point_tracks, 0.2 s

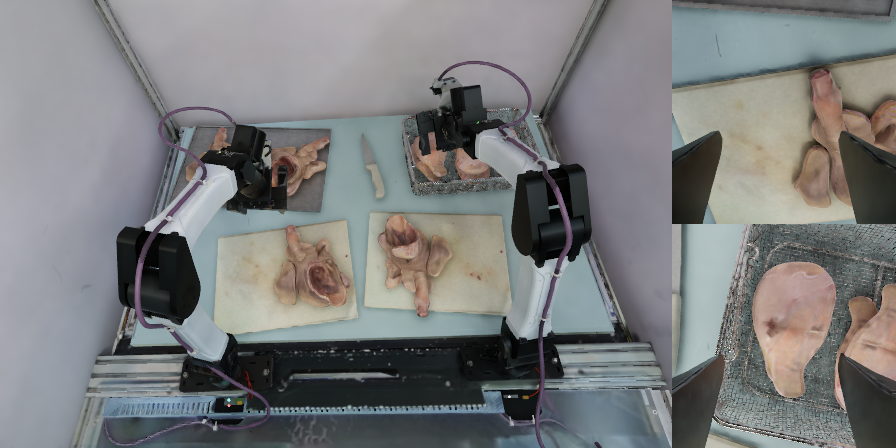R 259 -214 1041, -16 -30 94, 96 -26 8, 83. L -173 -38 975, 6 11 99, 100 -1 -6, 83. Camera 931, -6 -53 -85
0: (458.7, 145.6, 0.928)
1: (418.6, 145.0, 1.037)
2: (456.9, 135.0, 1.046)
10: (249.6, 199.1, 0.856)
11: (284.9, 207.7, 0.972)
12: (242.0, 208.1, 0.979)

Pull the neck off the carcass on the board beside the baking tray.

0: (456.1, 157.4, 0.900)
1: (414.6, 160.6, 1.010)
2: (453.1, 149.1, 1.021)
10: (249.2, 199.1, 0.855)
11: (284.7, 208.0, 0.971)
12: (241.8, 208.6, 0.978)
